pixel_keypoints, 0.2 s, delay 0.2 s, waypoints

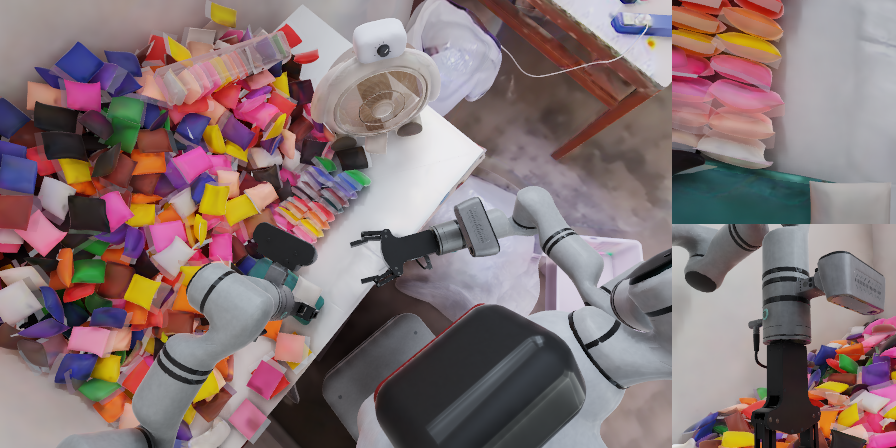R 50 68 721, -96 27 -4, -27 -93 25, 64. L -70 150 743, 16 22 96, 88 42 -24, 47. Camera 849, 0 -26 -97

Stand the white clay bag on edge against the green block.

R590529500534589501521523501 L439602492479614486462589489
